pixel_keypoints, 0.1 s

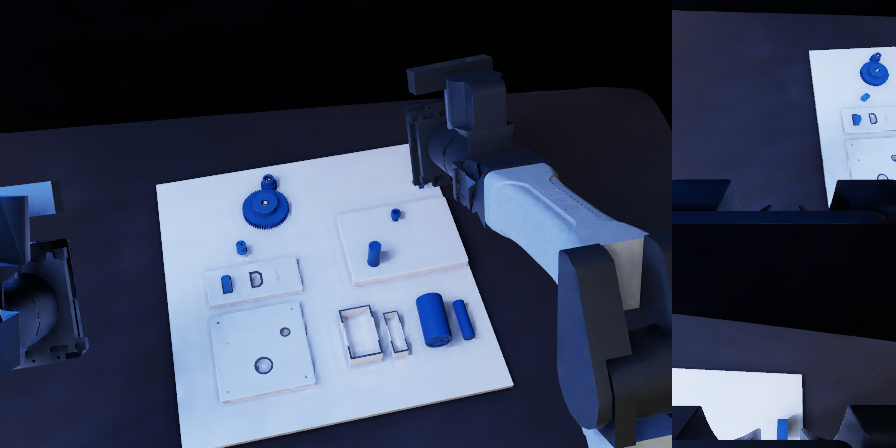R 120 -83 968, -22 -34 91, 97 -21 15, 34. L -258 106 698, -11 -6 99, 99 -13 10, 23. Camera 823, 0 -58 -82

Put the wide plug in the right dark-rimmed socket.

R624459513575425514610414512 L186717500251664501200674500
